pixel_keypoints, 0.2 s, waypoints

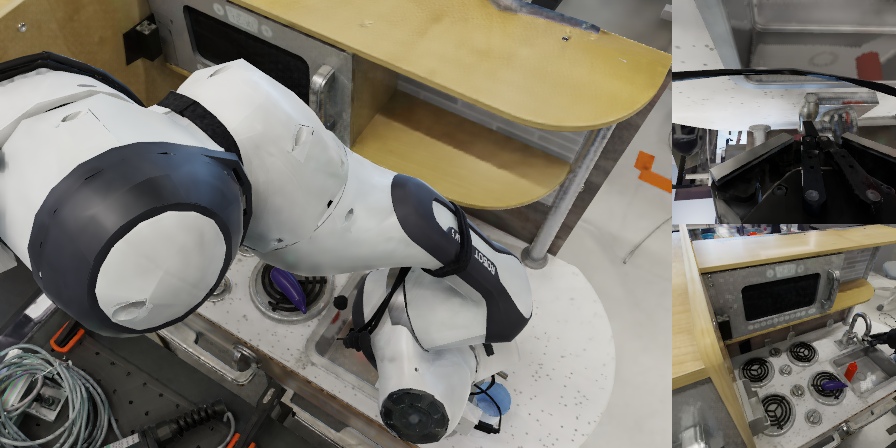R 191 114 928, 32 -21 92, -88 -43 21, 0. Camera 897, 0 -54 -84

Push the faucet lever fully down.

R615661506633622505623615505
